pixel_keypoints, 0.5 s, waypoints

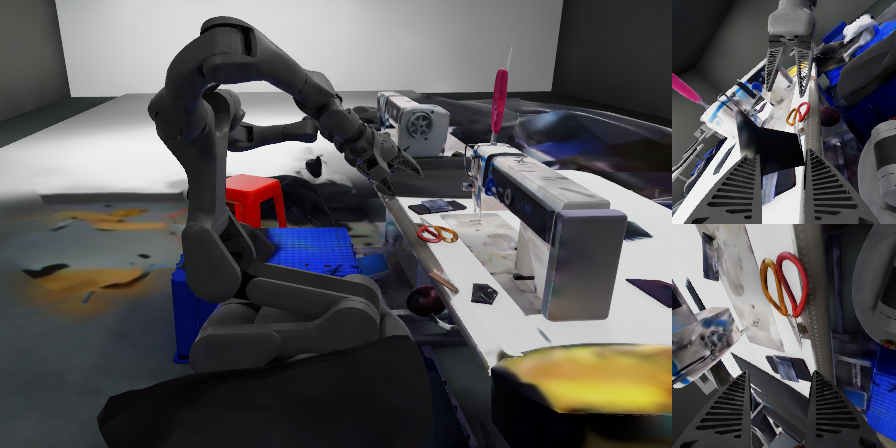R 194 -116 1482, 62 44 65, -77 52 38, 80. L 149 -164 1669, 55 54 -63, -70 72 0, 57. Camera 529, 0 -94 -34

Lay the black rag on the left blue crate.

R549417448593452426561458458 L485414563504450575517432589
